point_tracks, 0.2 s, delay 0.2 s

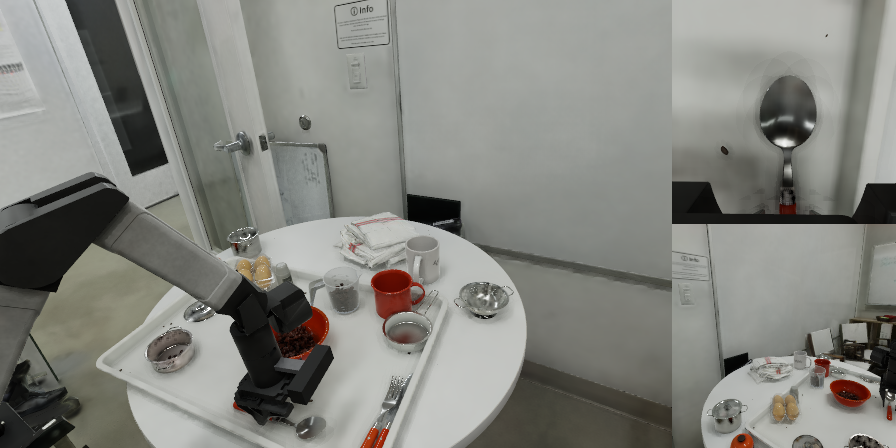R -120 321 680, 26 89 37, -42 45 -79, 38. Camera 592, -14 -89 -44
0: (242.4, 356.6, 0.635)
1: (275.3, 396.5, 0.703)
2: (256.7, 423.9, 0.657)

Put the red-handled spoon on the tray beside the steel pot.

0: (242.4, 356.6, 0.635)
1: (269.5, 405.0, 0.688)
2: (263.1, 414.5, 0.672)
